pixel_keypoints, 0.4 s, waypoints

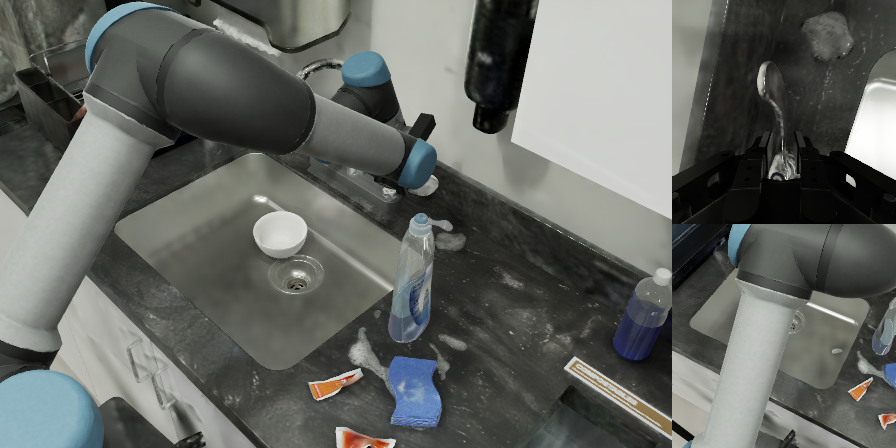R 134 -81 1345, 30 61 73, -48 76 -43, 21. Camera 903, 0 -75 -66

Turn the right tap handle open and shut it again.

R555383504574434504565457504
